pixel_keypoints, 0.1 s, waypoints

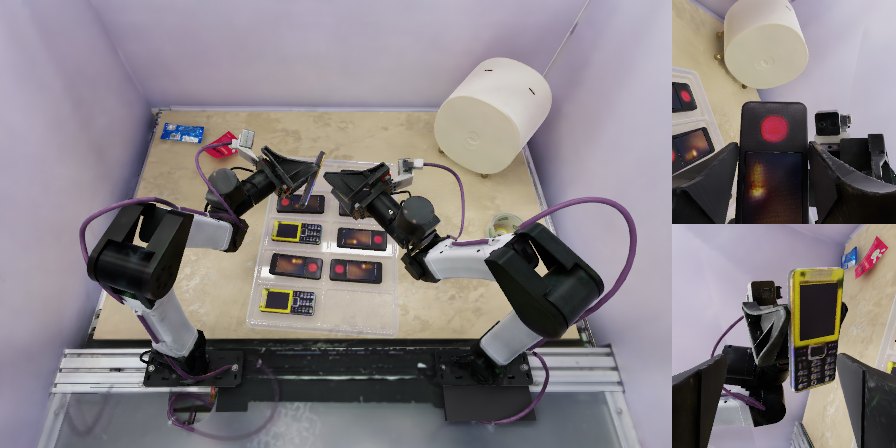R -1 -85 771, -64 -71 27, 14 24 96, 87. L -58 -122 818, 75 -61 24, 21 -12 -97, 55. Camera 859, 1 -48 -88

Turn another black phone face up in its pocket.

R535492474505402463504434469 L435460425467380431468399419
